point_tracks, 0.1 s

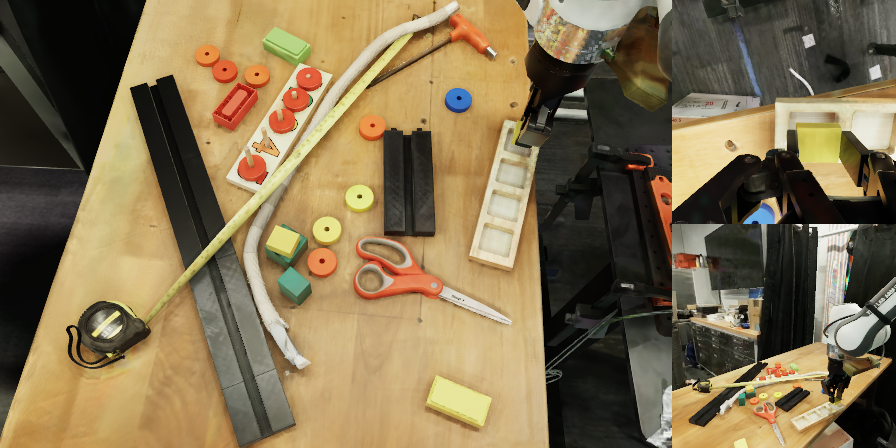R 249 -123 770, 2 44 90, -32 85 -42, 30. Camera 685, -1 -44 -90
0: (558.2, 65.6, 0.662)
1: (532.2, 113.9, 0.780)
2: (524.9, 144.6, 0.759)

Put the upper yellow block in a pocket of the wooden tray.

0: (551.5, 73.2, 0.675)
1: (525.0, 128.7, 0.786)
2: (522.1, 140.8, 0.778)
